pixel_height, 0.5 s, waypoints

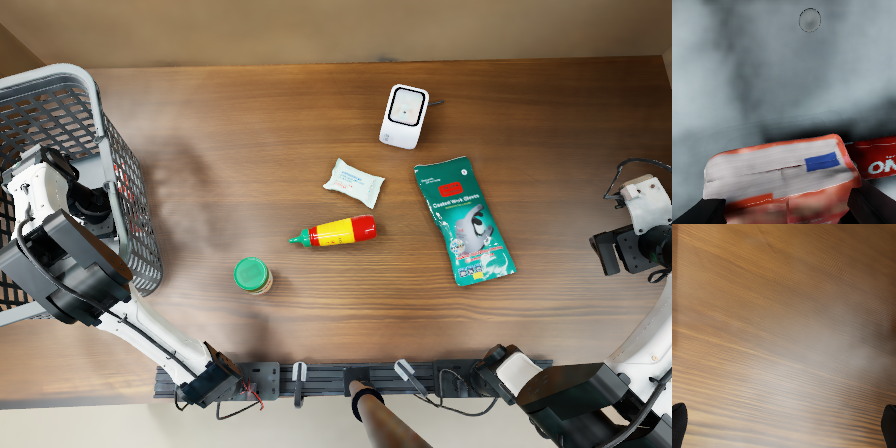R 487 678 205, 14 87 47, 90 -31 31, 103. L -453 862 275, 13 99 -2, -16 4 99, 43. Camera 912, 0 95 31, 100 0 0

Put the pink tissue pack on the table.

R627232234500500500501 L090211139504500503497
